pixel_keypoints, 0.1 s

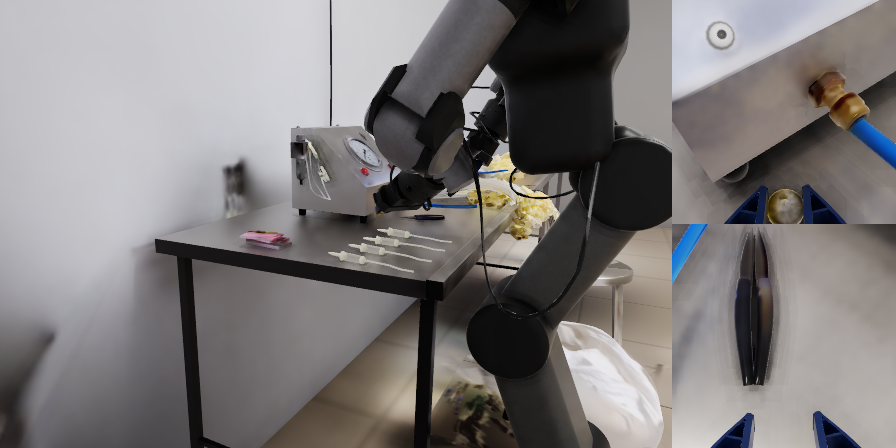R 299 -88 1264, -53 84 13, -9 -21 97, 27. L 112 -29 1195, -38 35 86, 90 -10 43, 15. Camera 265, 0 -98 -22

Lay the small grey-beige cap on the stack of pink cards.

R644388500620451503614447497 L568452488549482488541483493
